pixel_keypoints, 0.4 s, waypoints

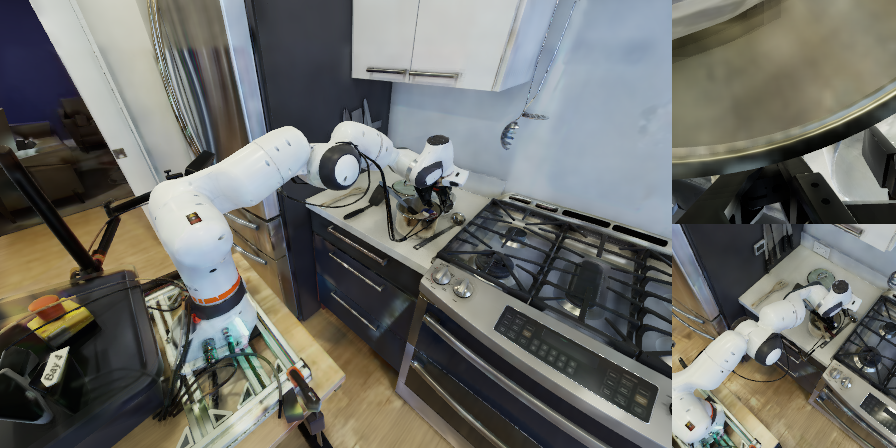R 455 -71 1075, 37 59 72, -12 -73 67, 44. Camera 634, -2 -81 -58

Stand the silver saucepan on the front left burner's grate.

R608403383614449389601433403
